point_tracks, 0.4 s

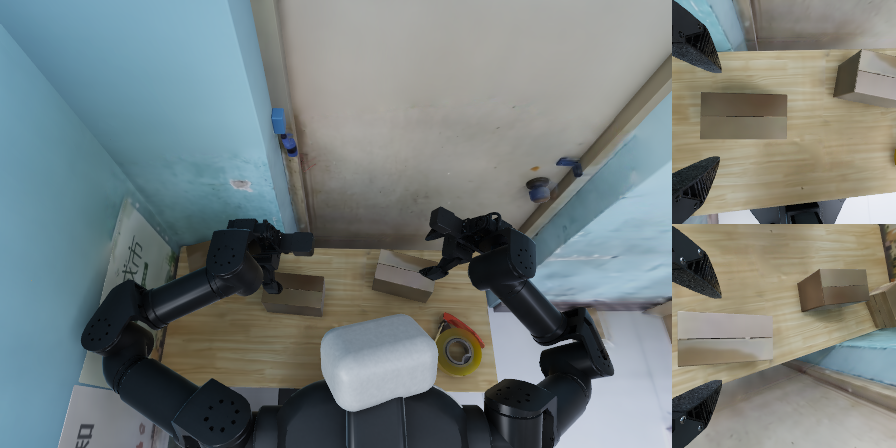R 232 87 1142, -48 27 84, 26 -87 42, 92. L -135 127 1114, 21 44 87, -10 90 -43, 92. Camera 1310, -1 -43 -90
0: (453.1, 246.4, 1.041)
1: (418.0, 275.1, 1.118)
2: (425.1, 238.0, 1.165)
10: (269.1, 254.9, 1.009)
11: (281.7, 292.5, 1.089)
12: (288.1, 252.2, 1.138)

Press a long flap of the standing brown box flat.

0: (454.5, 245.6, 1.036)
1: (419.1, 274.5, 1.113)
2: (426.3, 237.1, 1.161)
10: (269.2, 255.2, 1.009)
11: (281.8, 292.8, 1.090)
12: (288.3, 252.6, 1.138)
